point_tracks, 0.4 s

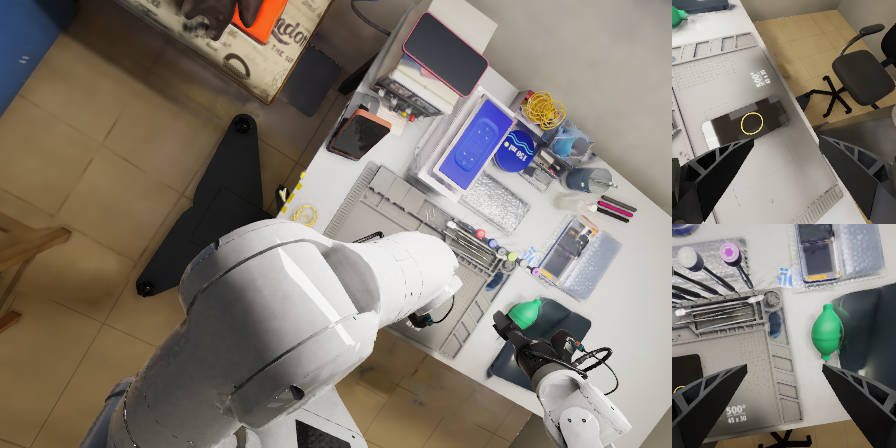R 380 229 840, -3 -35 94, 74 63 25, 89. L 102 147 782, -5 31 95, -82 54 -22, 89. Camera 818, 17 20 -96
0: (537.9, 366.5, 0.727)
1: (493.9, 314.2, 0.826)
2: (524.7, 342.0, 0.854)
10: (398.1, 287.0, 0.668)
11: (364.6, 311.6, 0.770)
12: (406.5, 280.9, 0.794)

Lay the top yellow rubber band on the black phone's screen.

done
